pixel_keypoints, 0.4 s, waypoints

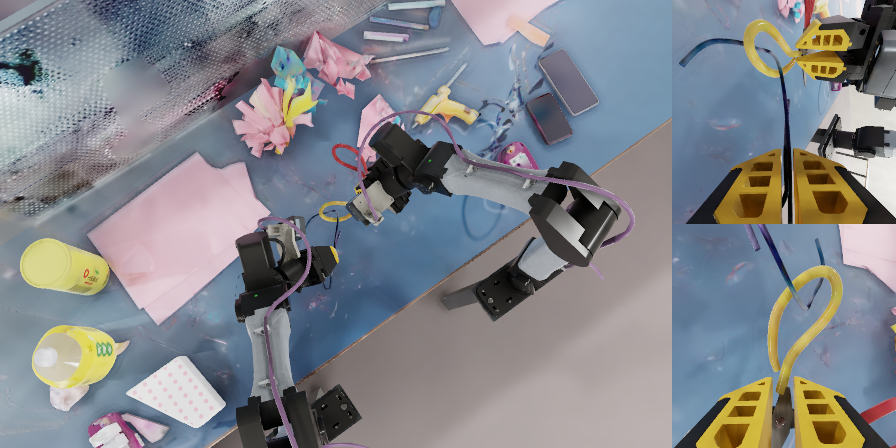R 59 -54 1136, -54 28 79, -64 -74 -18, 12. L -12 58 1077, 67 -35 66, 62 -24 -75, 4. Camera 1167, 0 -20 -98

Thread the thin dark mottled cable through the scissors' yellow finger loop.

R560444496531467505524457505 L452568502496542518489545512
